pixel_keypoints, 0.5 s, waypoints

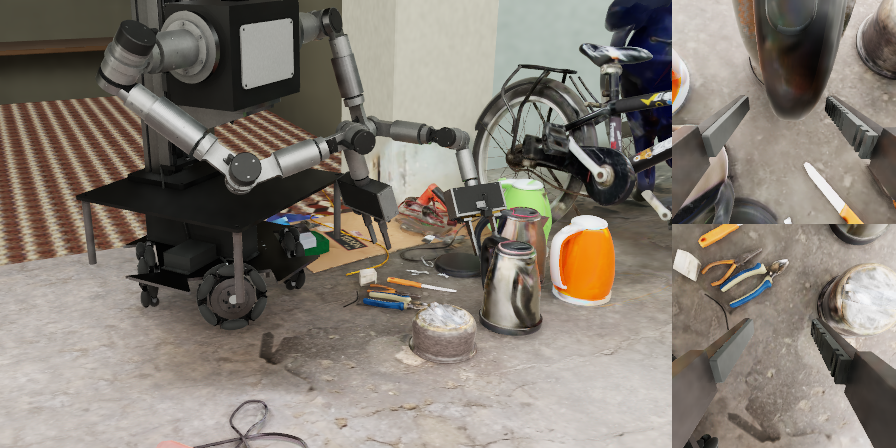R 110 43 1878, 28 82 51, 60 26 -75, 46. L 404 67 2043, 21 97 -15, -91 14 -39, 62. Base. Camera 919, 0 -94 -34

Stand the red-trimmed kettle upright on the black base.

R532466500535520502554533499 L639467499635536498663528500 B500500499
